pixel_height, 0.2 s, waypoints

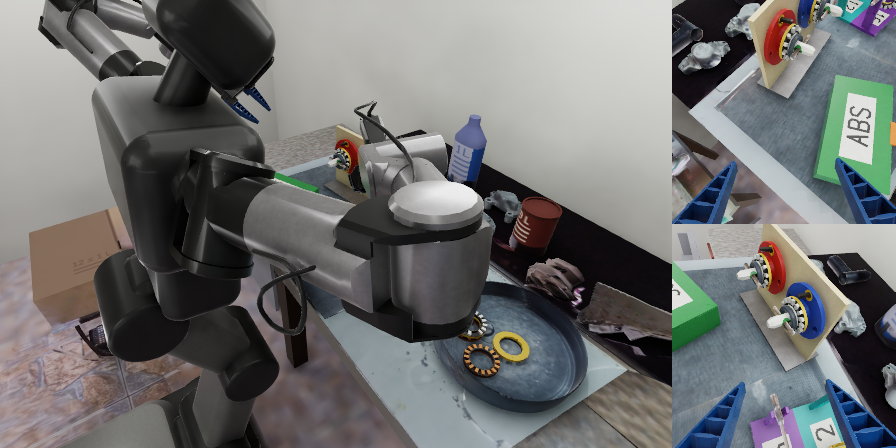R 88 463 744, -3 60 80, 96 -21 19, 64. L -210 449 1072, 72 67 -18, -28 4 -96, 76. Camera 659, 0 62 79, 100 0 0

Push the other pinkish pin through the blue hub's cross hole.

R381181207504506514510 L256110217496496502504
